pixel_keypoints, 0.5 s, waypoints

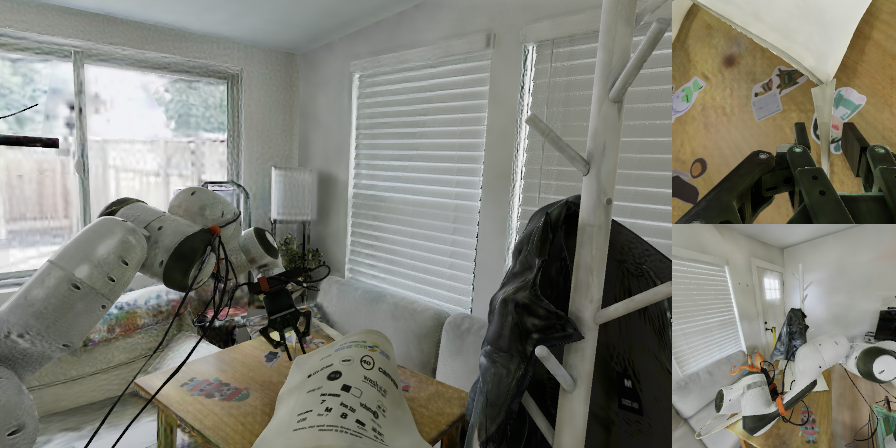R -95 308 1104, 36 75 -55, -93 33 -15, 32. Camera 506, 4 -99 -14

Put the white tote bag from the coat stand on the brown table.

R445599501477651504441672498
